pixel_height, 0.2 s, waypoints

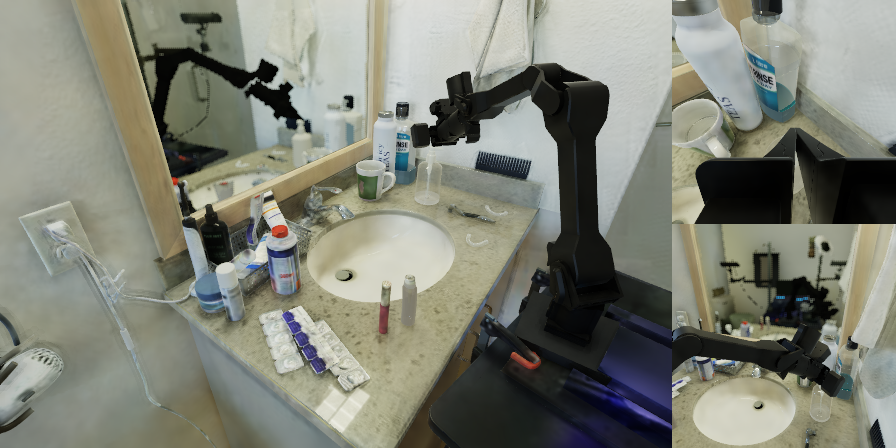R 277 322 989, -17 58 80, 98 0 20, 0. Camera 509, -1 51 86, 100 2 0

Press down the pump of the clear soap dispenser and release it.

R434147176499500500500
